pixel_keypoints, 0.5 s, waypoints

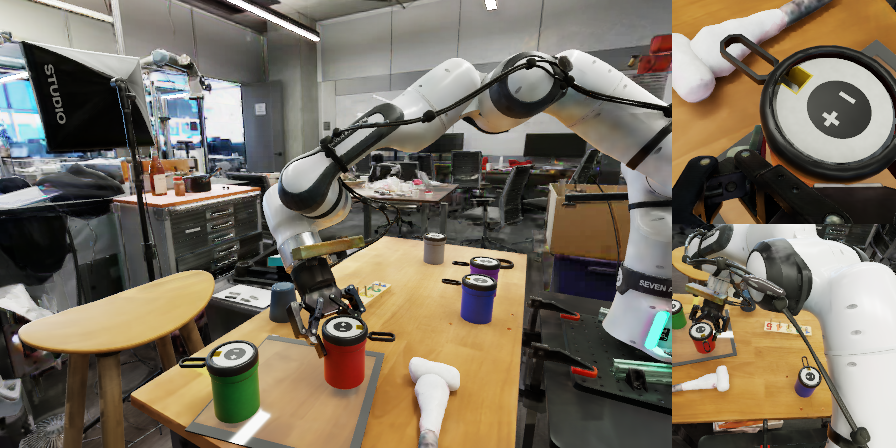R 12 219 604, 41 83 -38, -82 14 -56, 75. Camera 426, -1 -97 -23

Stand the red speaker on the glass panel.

R483598410515700350480709408
